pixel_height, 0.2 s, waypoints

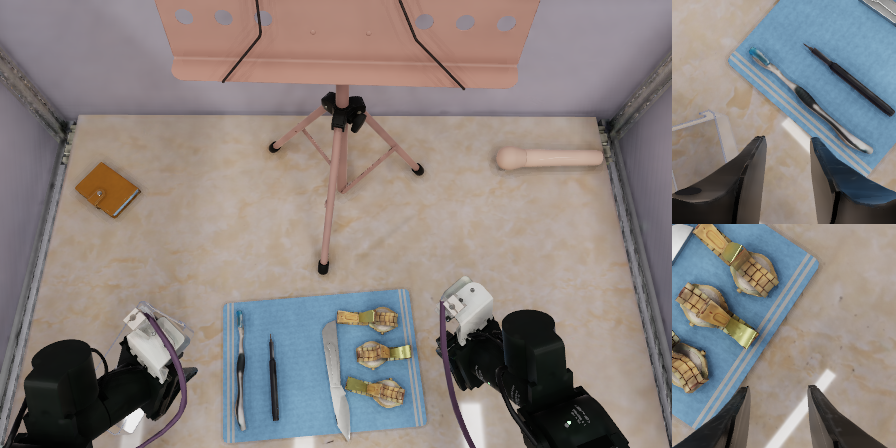R 167 785 134, -48 66 58, 78 1 63, 38. L -221 754 101, 55 59 59, 74 -1 -67, 28. Camera 929, 0 92 38, 100 1 0

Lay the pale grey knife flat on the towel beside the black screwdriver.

R446337164509493506501 L184362175500500500501
